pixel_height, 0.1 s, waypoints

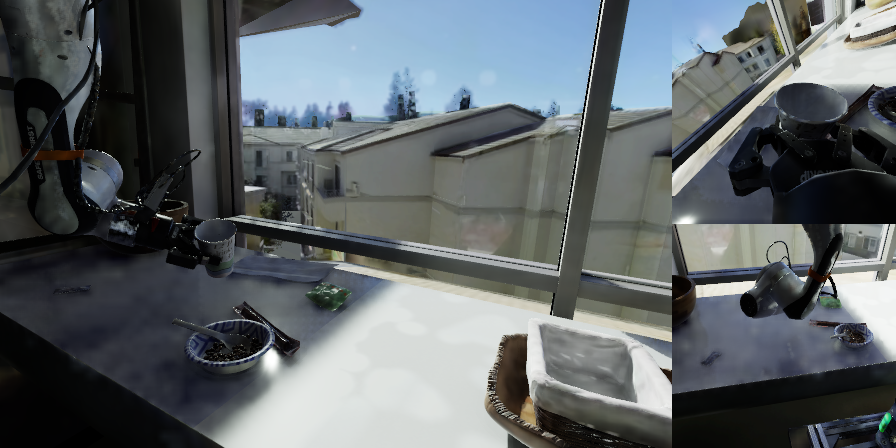R -254 240 785, 90 34 26, 12 39 -91, 78. Camera 374, 0 22 98, 100 -2 0

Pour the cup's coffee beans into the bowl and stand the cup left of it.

R218252121487500497501
